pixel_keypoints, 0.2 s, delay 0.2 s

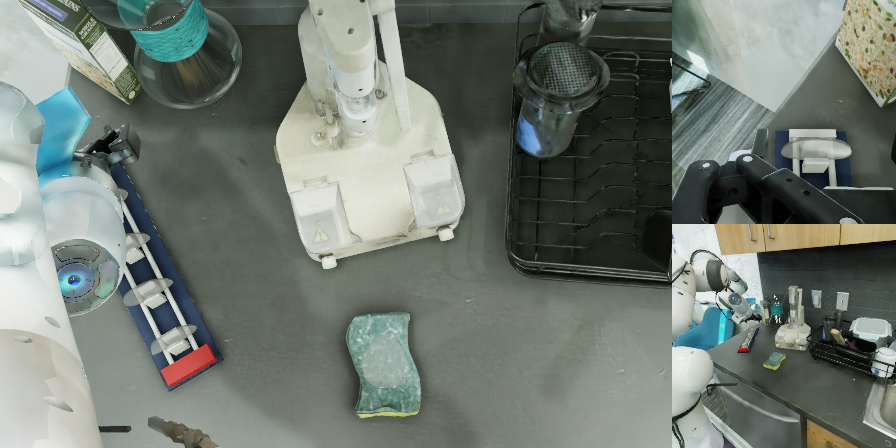R -311 -88 926, -30 -39 87, 87 -49 7, 89. Camera 888, -10 -31 -95

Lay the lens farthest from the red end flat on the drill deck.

R249460523208440521287374520
